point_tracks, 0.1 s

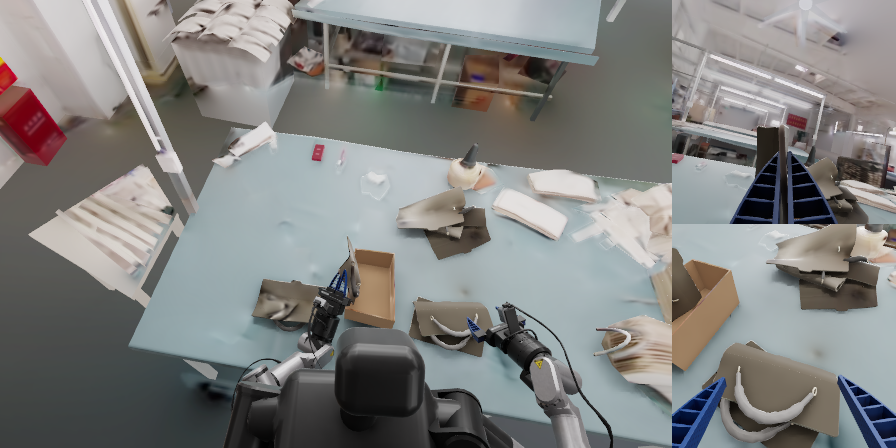R 480 297 1183, -26 -33 91, 95 -28 16, 102. L 25 170 1270, 34 -94 3, 82 28 -50, 5. Camera 1387, 1 -56 -83
0: (509.7, 338.3, 1.074)
1: (467.5, 321.8, 1.173)
2: (500.6, 309.7, 1.193)
10: (331.7, 305.6, 1.267)
11: (346.3, 274.1, 1.264)
12: (340.3, 271.6, 1.277)

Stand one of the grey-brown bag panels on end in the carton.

10: (331.3, 305.7, 1.268)
11: (350.9, 276.4, 1.256)
12: (335.3, 269.9, 1.288)
